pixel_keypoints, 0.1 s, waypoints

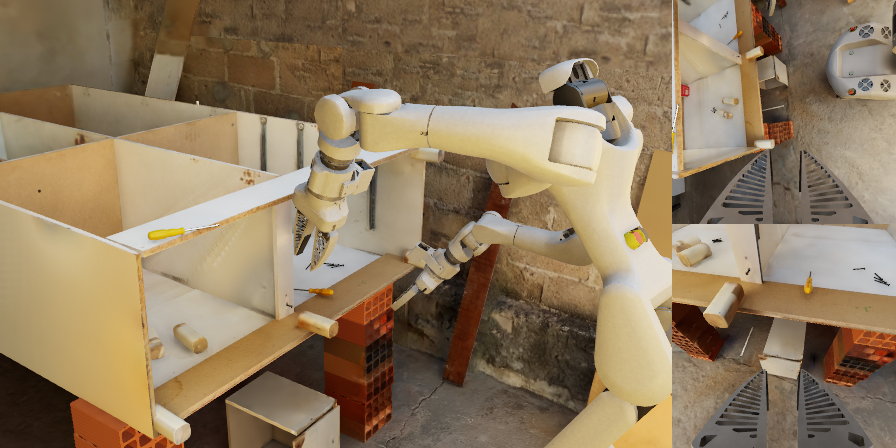R 194 243 2140, -59 61 53, 43 -33 84, 41. L -53 61 1306, -22 70 67, 65 62 -44, 37. Base. Camera 1057, 0 -94 -34

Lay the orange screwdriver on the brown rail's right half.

R587584500559624498567610502 L485480500483564499462532501 B518509493
